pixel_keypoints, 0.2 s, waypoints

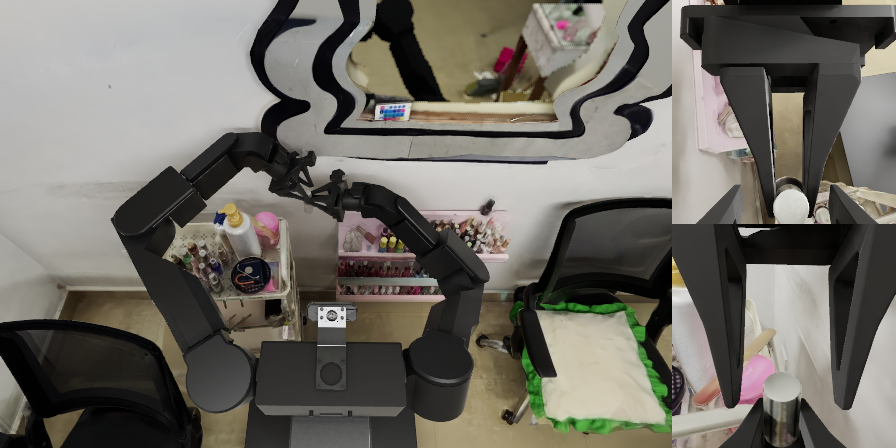R -66 -67 1063, -97 -5 23, 17 -83 53, 16. L -73 -83 1044, 63 51 59, -18 83 -52, 42. Camera 1218, 1 -53 -85

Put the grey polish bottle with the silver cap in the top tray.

R520464500474466504476456497 L438409500471457509473446491
